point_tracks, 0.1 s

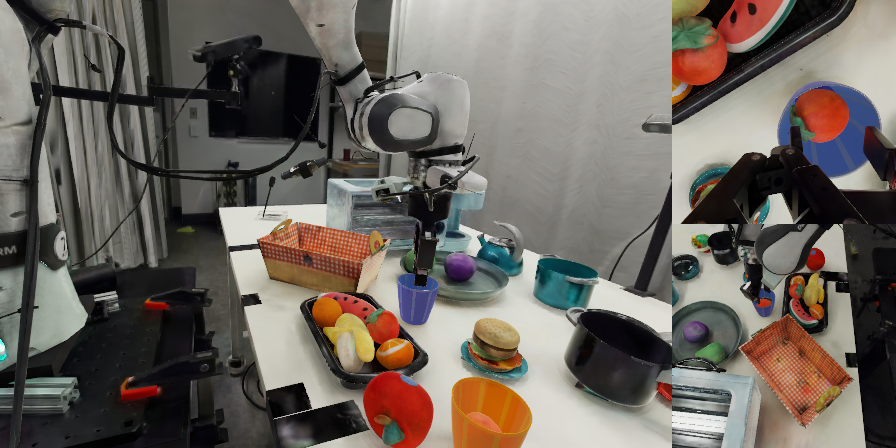R 158 96 641, -6 96 27, 18 -25 95, 50. Camera 349, 5 -96 -27
0: (427.9, 213.2, 0.609)
1: (420.5, 282.7, 0.607)
2: (418.6, 268.0, 0.674)

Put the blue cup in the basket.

0: (428.4, 206.6, 0.605)
1: (422.1, 281.0, 0.585)
2: (419.0, 259.0, 0.688)
